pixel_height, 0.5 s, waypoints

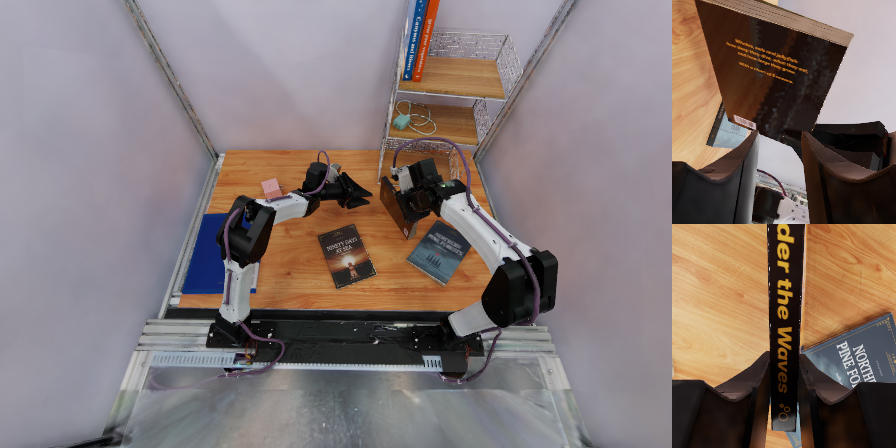R 223 716 452, -13 87 47, 90 -9 42, 16. L 94 723 533, 91 29 28, 25 -95 18, 27. Camera 864, -1 86 51, 100 1 0

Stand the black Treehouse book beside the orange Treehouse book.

R422201257541512509484 L365193175510503494501
